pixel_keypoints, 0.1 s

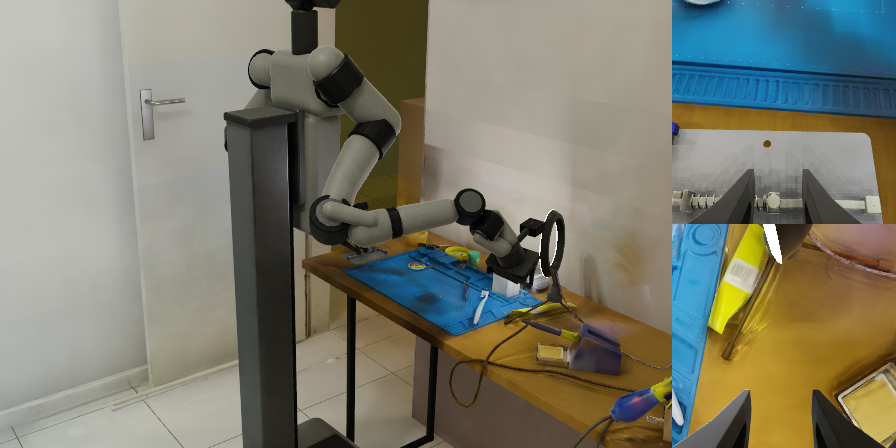R 417 128 1667, 44 62 65, 67 26 -69, 30. L 75 74 2182, 50 79 -37, -77 21 -60, 23. Base. Camera 837, 0 -94 -34

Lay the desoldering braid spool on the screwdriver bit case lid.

R670538500676579501696592499 L506488499520539497533533500 B500500500
